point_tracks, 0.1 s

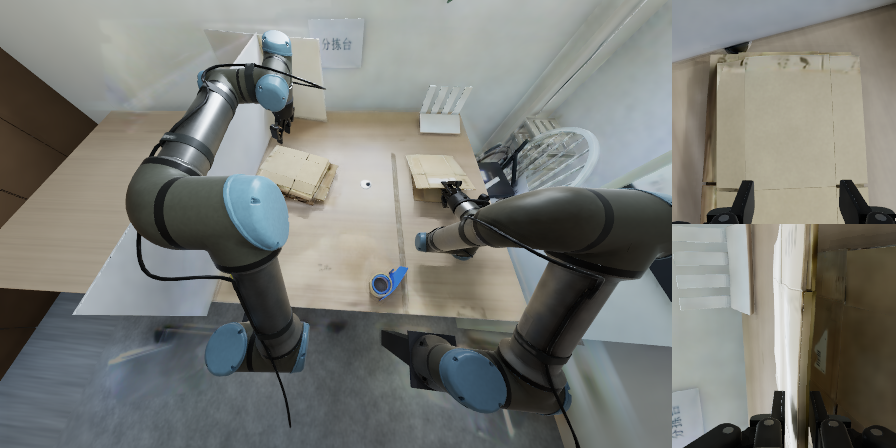R 483 -172 844, -2 -66 75, 0 75 66, 19. L -214 -360 771, -21 34 92, 37 -84 39, 60. Camera 785, -3 -44 -90
0: (457.1, 200.8, 0.754)
1: (445.2, 181.8, 0.831)
2: (441.9, 189.4, 0.857)
10: (282.2, 110.2, 0.660)
11: (288.5, 130.0, 0.786)
12: (279.0, 142.8, 0.755)

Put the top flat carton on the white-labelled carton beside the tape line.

0: (455.6, 203.0, 0.762)
1: (444.6, 182.0, 0.836)
2: (438.7, 197.7, 0.882)
10: (276.6, 119.3, 0.704)
11: (281.2, 135.8, 0.829)
12: (272.1, 148.0, 0.798)
